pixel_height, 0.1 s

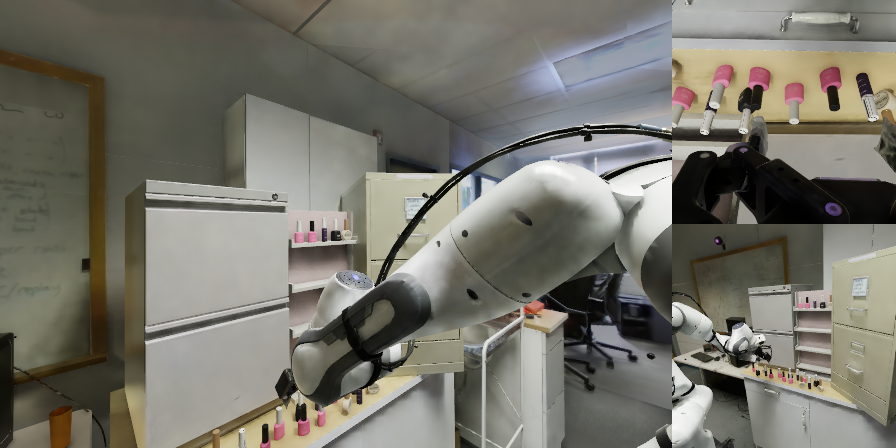R -85 392 627, -33 84 42, -78 0 -63, 88. Camera 573, 0 -1 100, 100 1 0

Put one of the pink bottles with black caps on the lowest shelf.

R299393186501499501500
